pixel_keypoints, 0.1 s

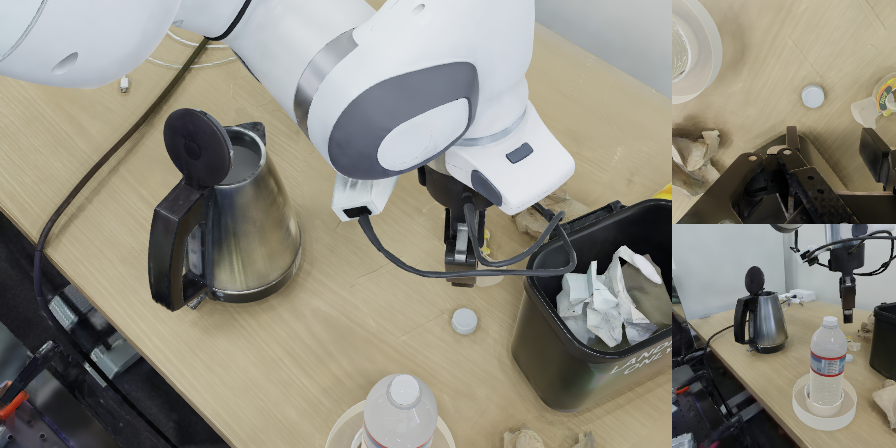R 126 30 781, 10 59 80, 18 -80 57, 50. Camera 792, 0 -58 -82

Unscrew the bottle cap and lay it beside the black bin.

R633430503627594501634501504
